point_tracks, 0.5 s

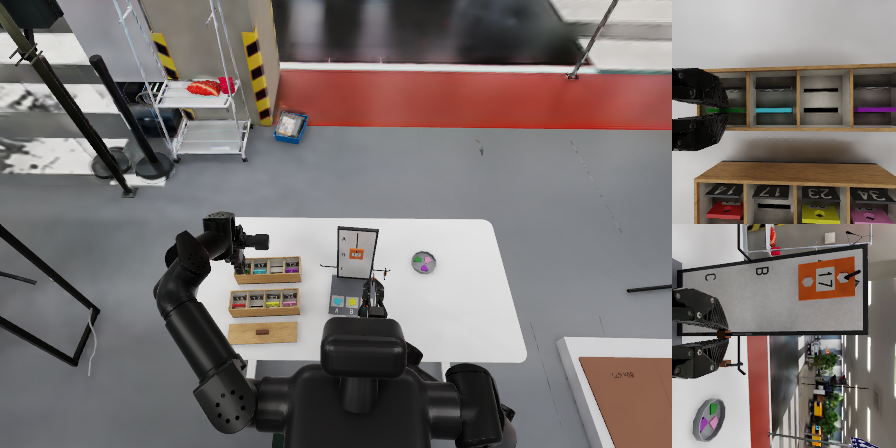R 125 194 1266, 8 -72 69, 100 7 -4, 10. L -347 169 1393, 0 57 82, 3 82 -57, 5. Camera 1324, 0 -57 -82
0: (372.7, 313.3, 1.183)
1: (368.6, 281.4, 1.266)
2: (377.5, 282.1, 1.265)
10: (235.3, 253.3, 1.294)
11: (242.0, 272.5, 1.386)
12: (242.8, 266.5, 1.400)

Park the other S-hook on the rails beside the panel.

0: (374.0, 312.9, 1.189)
1: (371.5, 281.4, 1.272)
2: (377.4, 281.8, 1.271)
10: (235.0, 250.9, 1.282)
11: (241.8, 272.2, 1.370)
12: (243.0, 262.5, 1.393)
